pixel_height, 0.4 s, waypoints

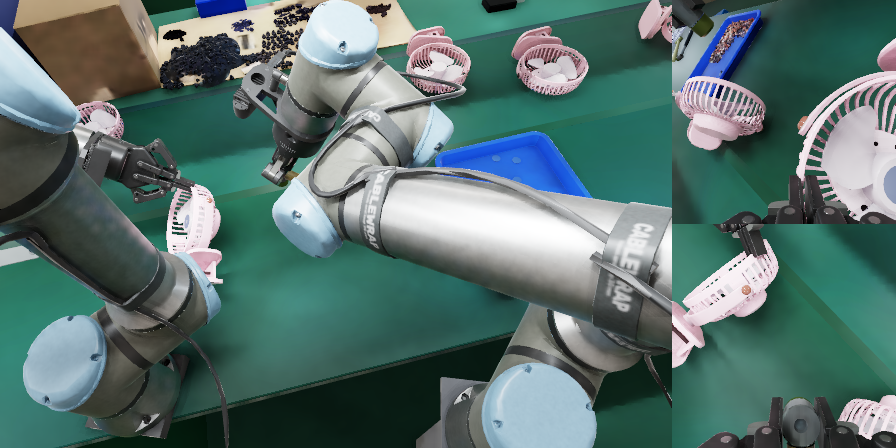R -128 537 445, -39 90 19, 45 1 89, 24. L -329 624 491, 82 56 -5, -47 63 -62, 6. Camera 776, -5 85 53, 100 6 0

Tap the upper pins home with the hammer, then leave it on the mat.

R350157233500494497476 L196179131496546550494
